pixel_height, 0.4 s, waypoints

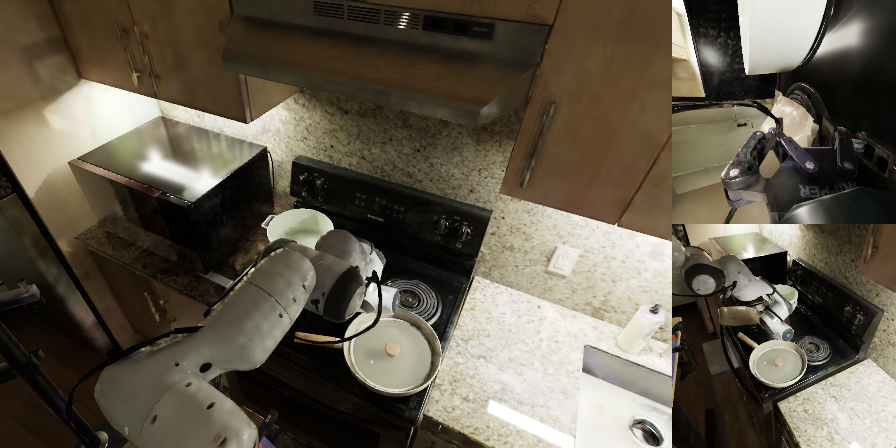R -104 1056 893, -81 37 45, 34 93 -15, 64. Camera 1097, 0 65 76, 100 0 0

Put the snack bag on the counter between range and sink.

R305289042500500500499
